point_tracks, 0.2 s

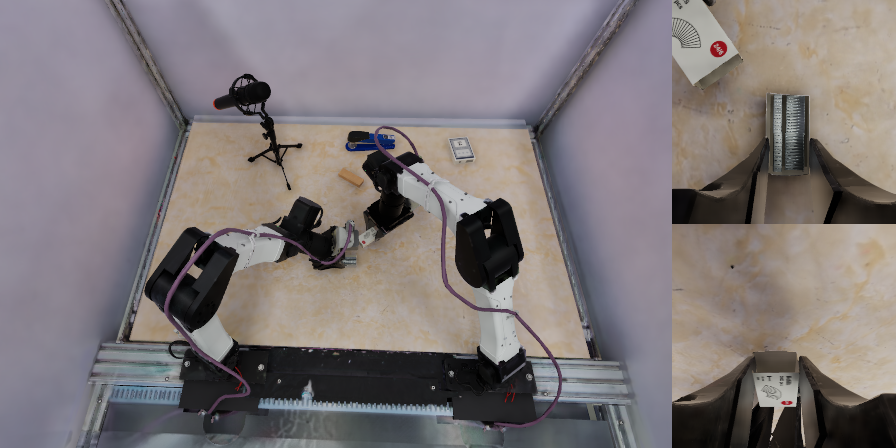R 105 21 964, 1 46 89, 58 72 -38, 31. L 15 93 953, 79 28 54, 0 89 -46, 27. Camera 913, -1 -46 -89
0: (380.0, 209.3, 0.857)
1: (369.7, 224.9, 0.973)
2: (381.5, 238.8, 0.954)
10: (303.5, 248.2, 0.889)
11: (341.9, 267.8, 0.943)
12: (341.8, 251.1, 0.964)

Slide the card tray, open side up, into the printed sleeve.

0: (377.7, 213.0, 0.869)
1: (368.3, 228.7, 0.984)
2: (379.0, 241.3, 0.966)
10: (302.3, 250.0, 0.878)
11: (342.1, 266.5, 0.935)
12: (340.7, 250.5, 0.956)
